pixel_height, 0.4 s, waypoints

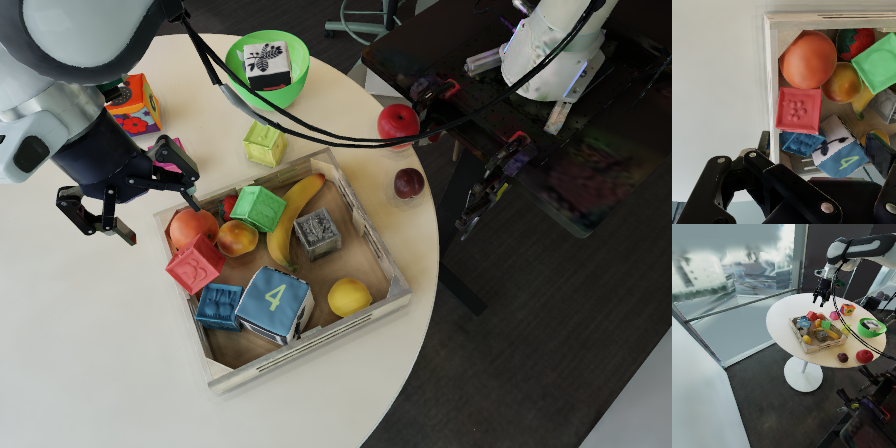R -219 506 258, 30 93 -20, 89 -19 42, 88. Camera 648, 0 89 45, 100 0 0

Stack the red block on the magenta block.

R189261075497500502499
